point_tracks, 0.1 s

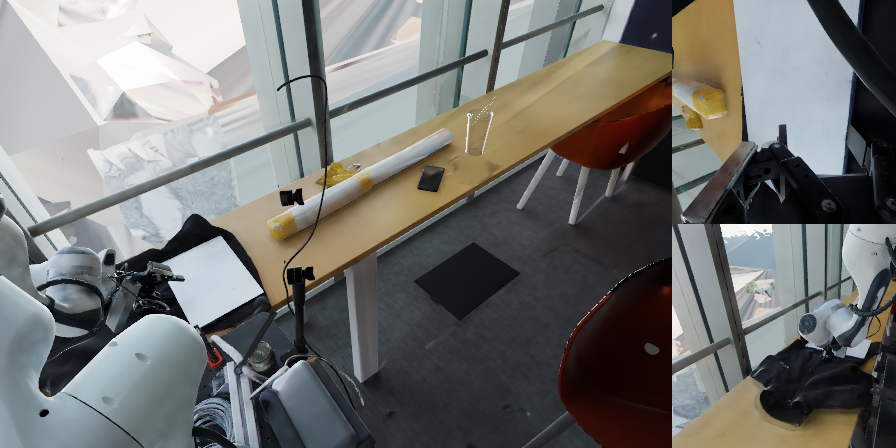R -433 174 1100, 68 15 72, -46 85 26, 58. Camera 863, -7 -75 -66
0: (131.1, 286.2, 1.014)
1: (182.2, 276.3, 1.090)
2: (172.0, 299.3, 1.110)

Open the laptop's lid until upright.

0: (131.7, 279.1, 1.003)
1: (183.1, 269.2, 1.080)
2: (173.0, 292.7, 1.100)
